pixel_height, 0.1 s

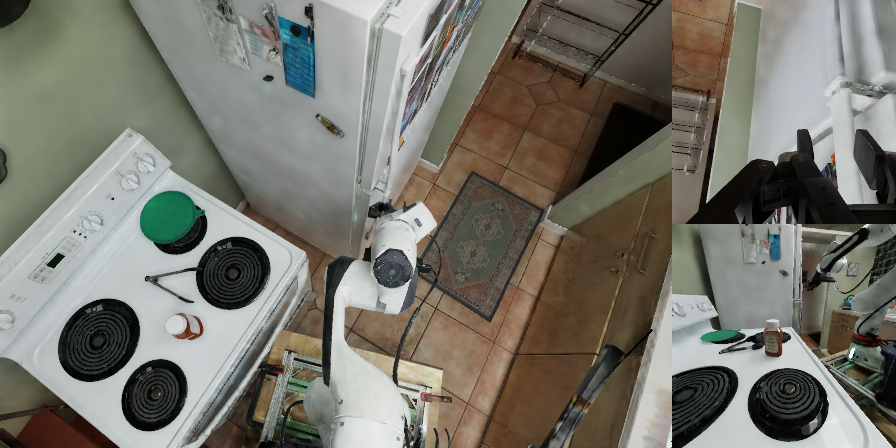R 160 853 374, 18 71 68, -97 3 22, 34. Camera 1159, 0 94 35, 100 0 0

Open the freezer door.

R388195307518496500497
